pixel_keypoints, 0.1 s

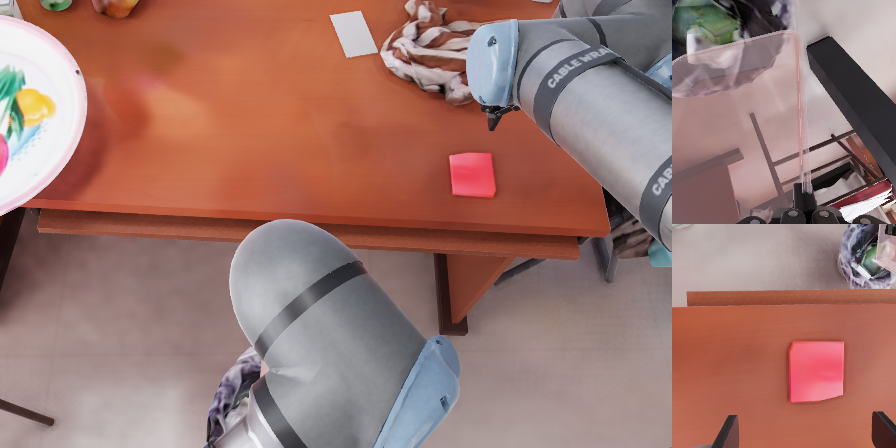R 257 -133 928, -12 45 89, -99 -5 -11, 88. L -93 316 1135, -81 37 45, -13 64 -76, 3. Camera 869, 12 -45 -88

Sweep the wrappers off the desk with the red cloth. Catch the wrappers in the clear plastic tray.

L489723413449767446452753442
